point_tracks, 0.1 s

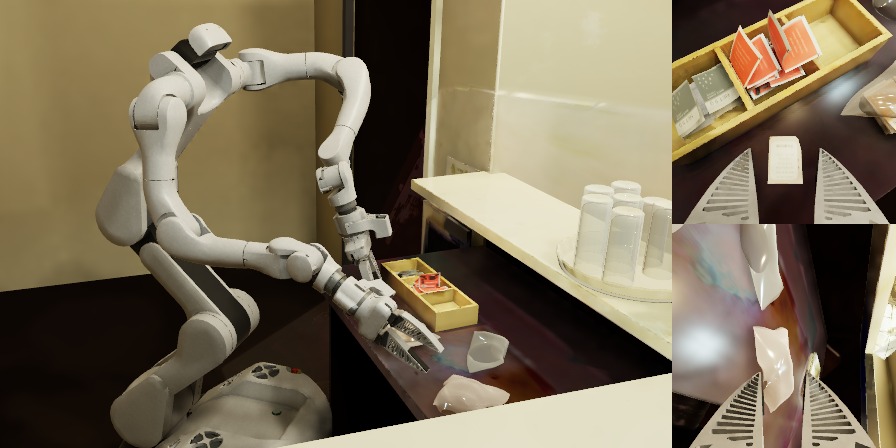R 197 281 1522, 77 59 -25, 40 -75 -52, 54. L 111 181 1955, 33 90 27, -18 34 -92, 83. Camera 870, 0 -94 -34
0: (384.7, 321.6, 1.552)
1: (421.3, 368.1, 1.542)
2: (437.7, 345.2, 1.503)
10: (362.7, 251.2, 1.923)
11: (374.5, 299.0, 1.908)
12: (379.3, 282.7, 2.003)

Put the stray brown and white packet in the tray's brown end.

0: (384.7, 321.6, 1.552)
1: (421.2, 368.3, 1.542)
2: (438.0, 344.8, 1.503)
10: (362.8, 253.4, 1.924)
11: (374.9, 301.2, 1.909)
12: (379.6, 284.6, 2.005)
